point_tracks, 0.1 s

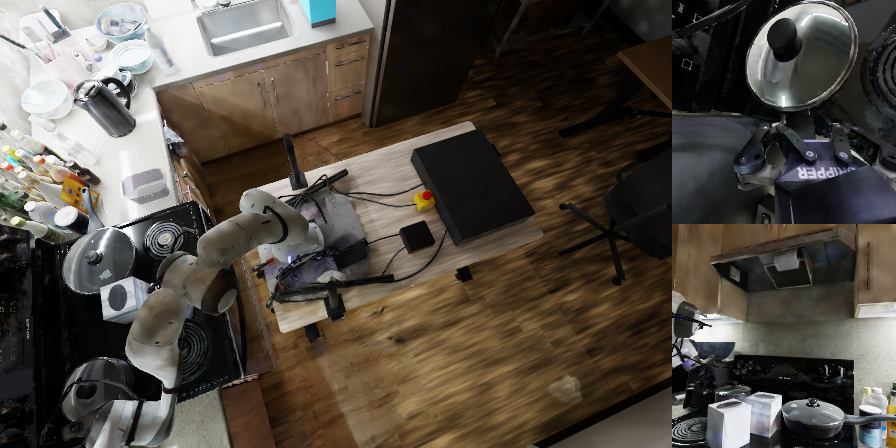R -703 619 1009, -52 14 84, 77 -35 53, 62. Camera 1254, 0 -38 -93
0: (110.7, 436.2, 0.907)
1: (98.3, 429.1, 0.987)
2: (128.0, 411.4, 1.030)

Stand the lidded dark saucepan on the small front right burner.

0: (110.3, 434.4, 0.916)
1: (98.4, 428.5, 0.995)
2: (127.6, 410.4, 1.039)
